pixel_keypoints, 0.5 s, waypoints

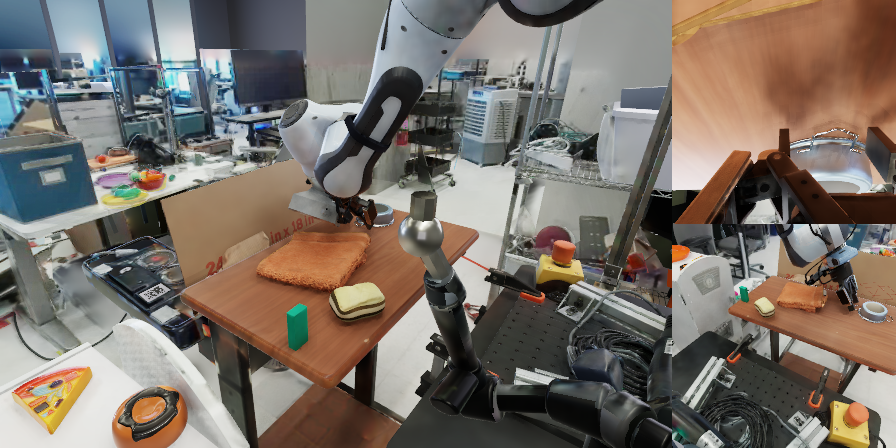R 57 -6 944, 39 56 73, -76 -25 60, 58. Camera 392, 0 -92 -40

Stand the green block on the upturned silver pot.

R502413451536470454507460459
